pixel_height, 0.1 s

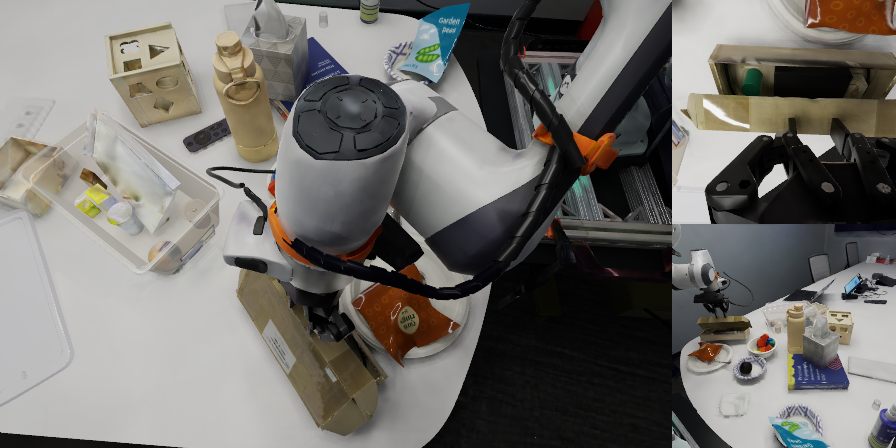R -42 508 124, -15 98 -11, 60 0 -80, 41. Camera 666, 0 89 46, 100 0 0

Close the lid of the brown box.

R328309090503502495501
